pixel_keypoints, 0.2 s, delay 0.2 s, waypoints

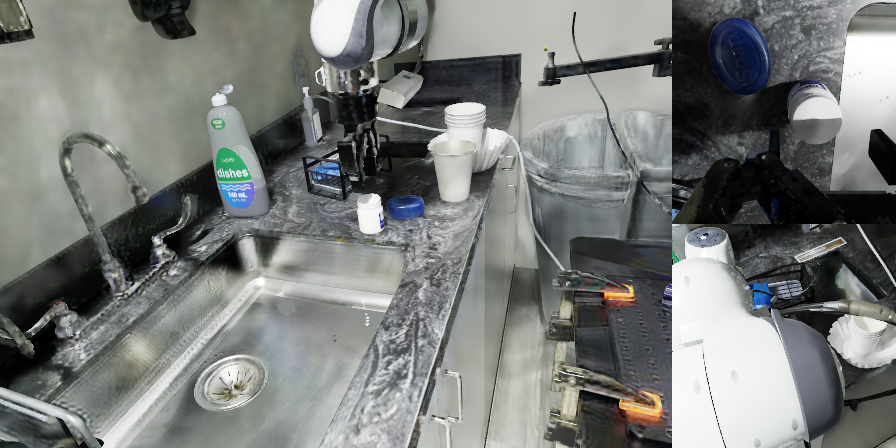R 52 -78 831, 15 87 46, -37 48 -79, 67. Camera 428, -15 -87 -47

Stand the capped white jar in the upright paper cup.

R522346503538427505522457501
